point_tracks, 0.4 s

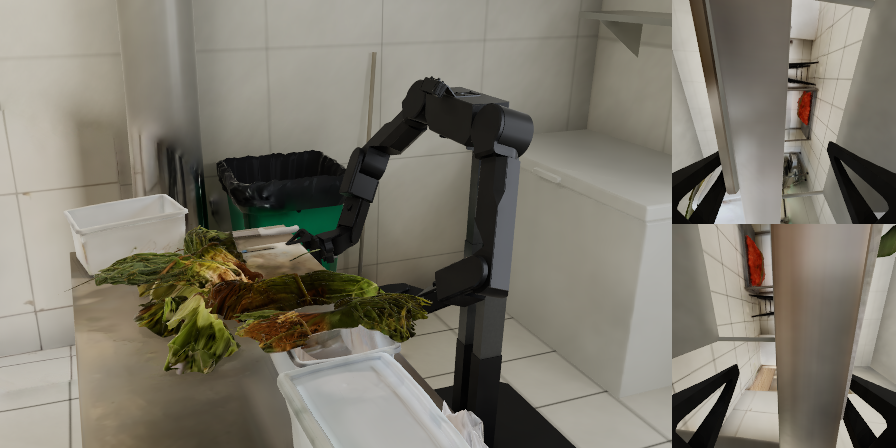R -143 109 2248, -84 29 -46, -11 -92 -38, 100. L 22 237 1900, -96 19 -20, 9 90 42, 100. Camera 833, 0 -94 -34
0: (323.4, 246.7, 2.303)
1: (294.0, 274.7, 2.271)
2: (289.1, 241.0, 2.225)
10: (385.8, 301.8, 1.924)
11: (346.0, 329.9, 1.925)
12: (342.0, 292.3, 1.875)

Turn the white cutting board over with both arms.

0: (322.9, 247.4, 2.303)
1: (293.3, 274.9, 2.269)
2: (288.7, 241.2, 2.225)
10: (384.8, 302.3, 1.925)
11: (344.6, 330.0, 1.925)
12: (341.2, 292.3, 1.875)
